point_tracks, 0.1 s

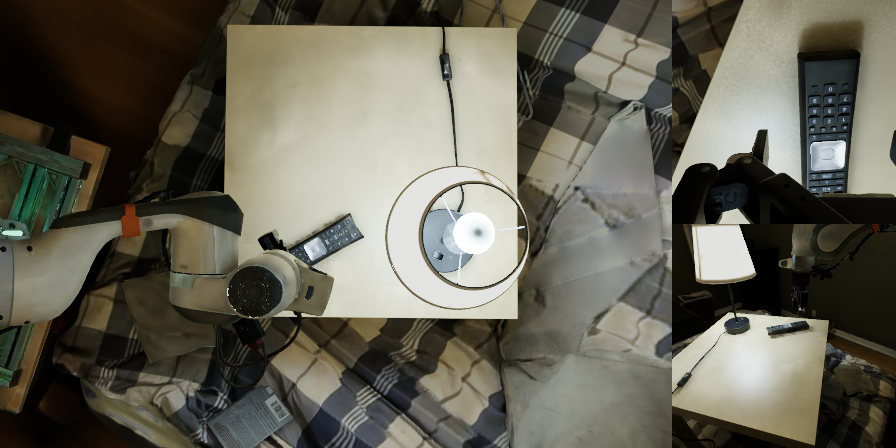R -78 78 1384, 8 -3 100, -44 -90 1, 84. Camera 1895, 0 -6 -100
0: (281.7, 275.0, 1.265)
1: (304.7, 294.9, 1.384)
2: (278.8, 242.0, 1.385)

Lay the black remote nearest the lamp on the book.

0: (296.3, 261.4, 1.266)
1: (318.7, 283.8, 1.384)
2: (291.0, 231.5, 1.387)
